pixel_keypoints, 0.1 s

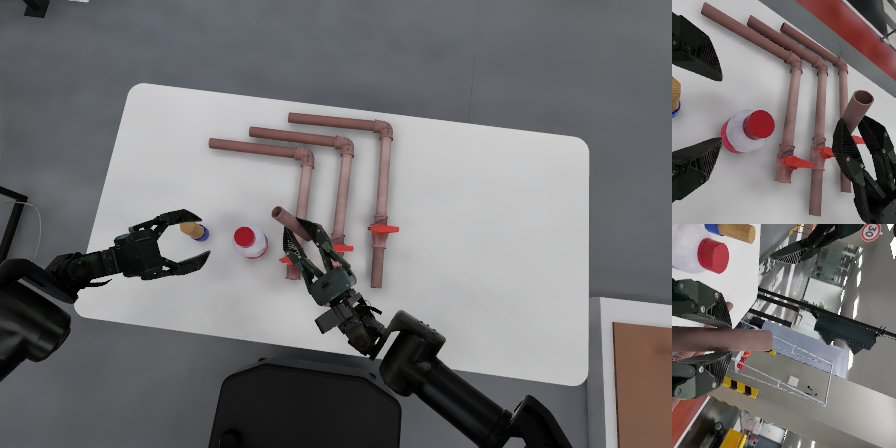R -83 2 802, -56 -82 14, 79 -57 -22, 25. L -270 25 831, 57 -20 80, 22 97 8, 64. Camera 964, 0 -21 -98

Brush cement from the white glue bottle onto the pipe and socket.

R492577500455506497462498504 L317555504381555494364493495
